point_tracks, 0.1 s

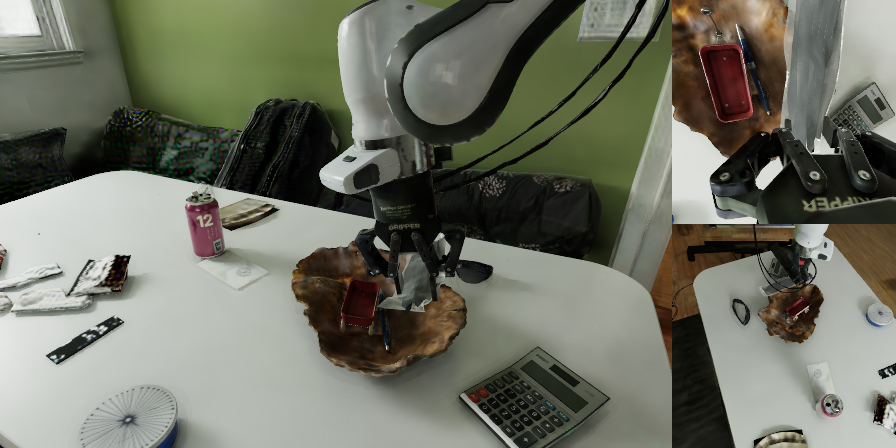R 109 89 555, 21 90 38, 93 -6 -37, 42. Camera 430, -1 -90 -43
0: (404.4, 208.5, 0.510)
1: (395.0, 291.2, 0.566)
2: (441.5, 291.0, 0.544)

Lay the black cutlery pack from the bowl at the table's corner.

0: (403.2, 206.1, 0.509)
1: (409.1, 289.9, 0.556)
2: (425.4, 289.7, 0.548)
